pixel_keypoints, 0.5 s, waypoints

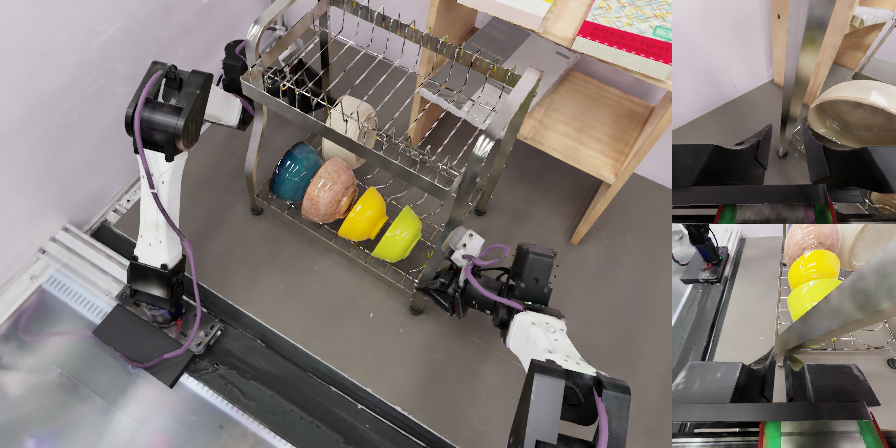R 149 101 959, -81 -27 52, 54 -70 46, 12. L -13 -277 1162, 98 -15 13, 20 82 -54, 44. Camera 984, 0 -51 -86

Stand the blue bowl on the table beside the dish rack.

R654624503585592507591579501 L406320488467329486462298495
